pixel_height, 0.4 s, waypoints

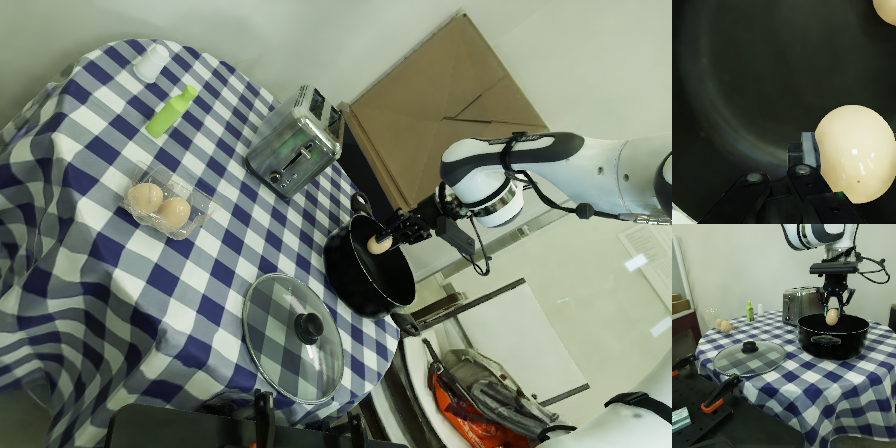R 581 384 722, -2 100 0, -96 -1 -27, 43. Camera 508, 48 45 75, 68 -73 0

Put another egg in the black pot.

R363249055500500499487
